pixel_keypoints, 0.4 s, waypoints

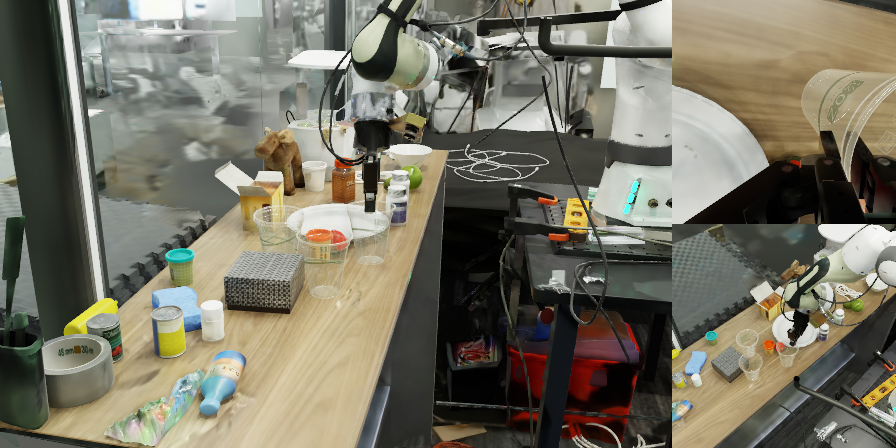R 66 -33 1353, -3 100 -7, -6 -7 -100, 6. Camera 533, 0 -94 -35

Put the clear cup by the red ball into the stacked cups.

R535383492534476495534474491
